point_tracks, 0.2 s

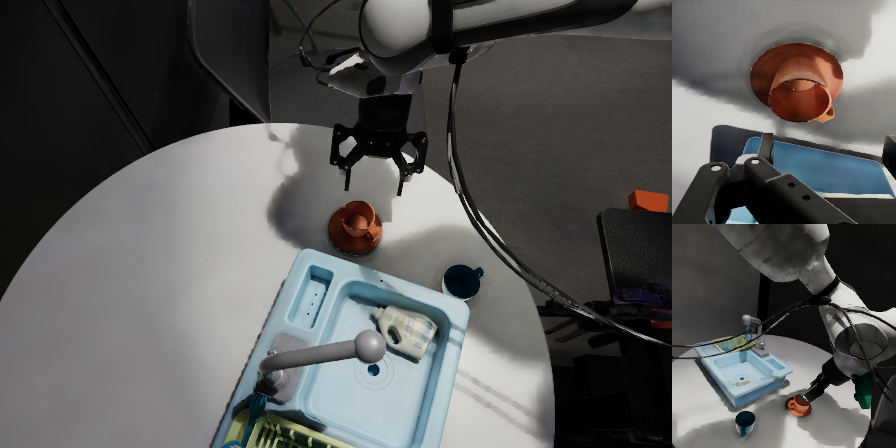R 59 -55 714, -7 83 56, 100 9 -1, 76. Camera 721, 0 -45 -89
0: (382.2, 118.9, 0.647)
1: (343.1, 187.4, 0.714)
2: (402.3, 192.8, 0.713)

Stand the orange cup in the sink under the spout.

0: (368.0, 125.8, 0.665)
1: (333.6, 192.7, 0.734)
2: (391.2, 195.9, 0.733)
